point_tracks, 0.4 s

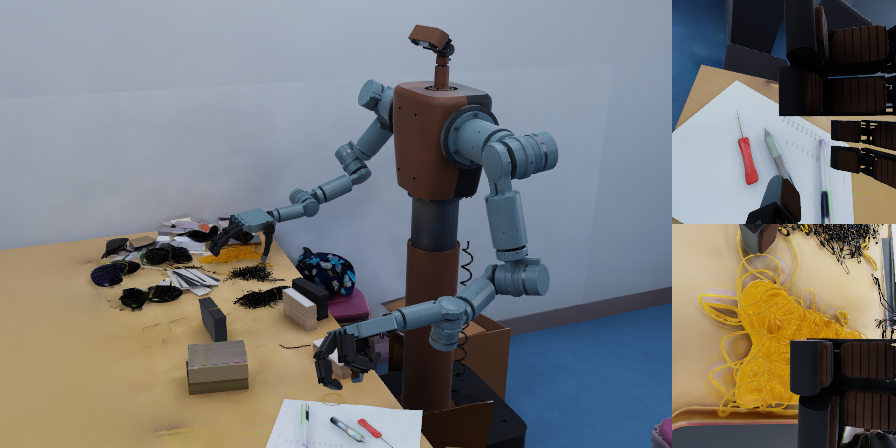R -289 99 2267, -3 96 28, 99 -1 14, 140, tips -81 -47 123, -124 -202 94, -99 -215 89, -14 -81 60, 5 -92 53. L 23 319 1423, 13 99 -8, -69 3 -72, 46, tips -74 75 107, -79 131 114, -56 143 112, -12 83 61, 8 91 52. Camera 893, 0 -94 -34
0: (245.8, 218.8, 2.234)
1: (220.8, 255.2, 2.256)
2: (271.1, 254.3, 2.278)
3: (-0.081, -0.047, 0.123)
4: (-0.124, -0.202, 0.094)
5: (-0.099, -0.215, 0.089)
6: (-0.014, -0.081, 0.060)
7: (0.005, -0.092, 0.053)
10: (339.4, 322.6, 1.433)
11: (336.0, 385.3, 1.399)
12: (358.3, 379.0, 1.446)
13: (-0.074, 0.075, 0.107)
14: (-0.079, 0.131, 0.114)
15: (-0.056, 0.143, 0.112)
16: (-0.012, 0.083, 0.061)
17: (0.008, 0.091, 0.052)

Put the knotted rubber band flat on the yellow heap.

0: (249.2, 219.1, 2.231)
1: (223.6, 255.5, 2.254)
2: (275.3, 254.5, 2.277)
4: (-0.124, -0.201, 0.094)
5: (-0.099, -0.214, 0.090)
6: (-0.014, -0.081, 0.059)
10: (339.3, 322.6, 1.433)
11: (335.7, 385.4, 1.398)
12: (358.6, 378.9, 1.447)
13: (-0.073, 0.076, 0.106)
14: (-0.078, 0.130, 0.114)
15: (-0.056, 0.142, 0.112)
16: (-0.012, 0.082, 0.061)
